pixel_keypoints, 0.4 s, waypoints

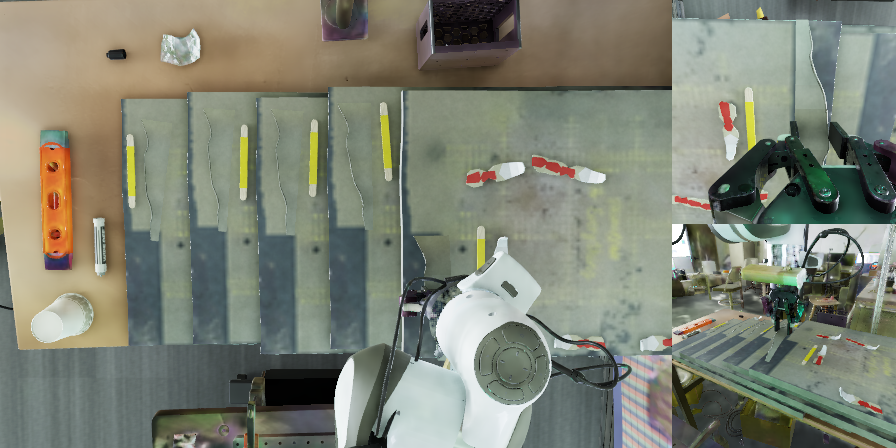R 149 102 869, -1 -6 100, -100 1 -1, 38. Camera 1046, 1 6 -100

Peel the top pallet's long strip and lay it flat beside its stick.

R644589522631570519617569519
